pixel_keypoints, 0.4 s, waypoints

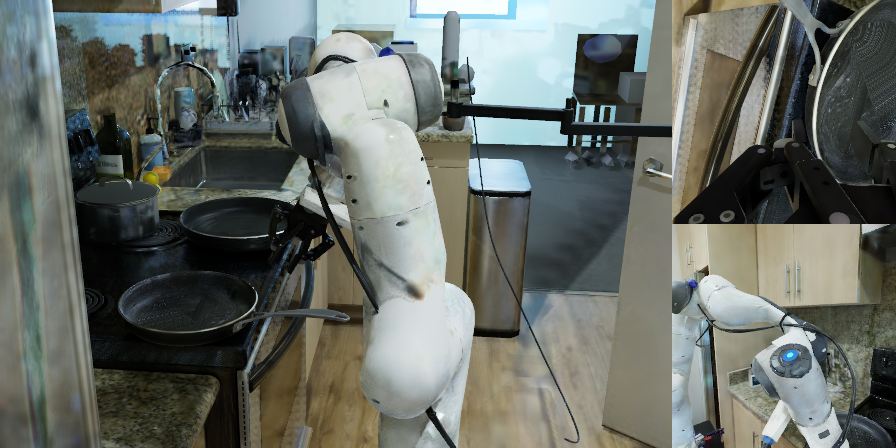R -105 76 1638, -51 83 22, -85 -44 -30, 39. Camera 813, 0 -94 -34

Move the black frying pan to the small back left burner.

R454535524437618524409597524
